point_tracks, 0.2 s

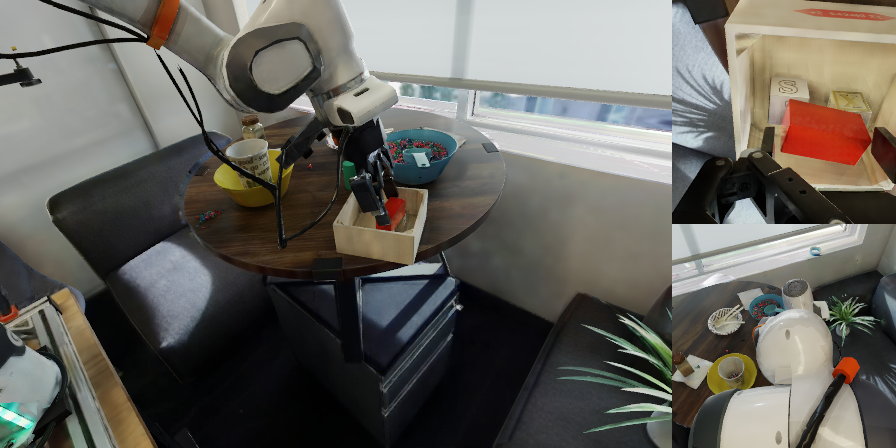R 89 -26 562, 40 78 48, 29 -61 74, 73. Camera 393, -12 -79 -61
0: (362.9, 144.5, 0.504)
1: (383.6, 225.2, 0.528)
2: (393.4, 193.2, 0.596)

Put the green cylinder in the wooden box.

0: (354.8, 116.5, 0.500)
1: (375.3, 200.2, 0.522)
2: (386.4, 169.1, 0.596)
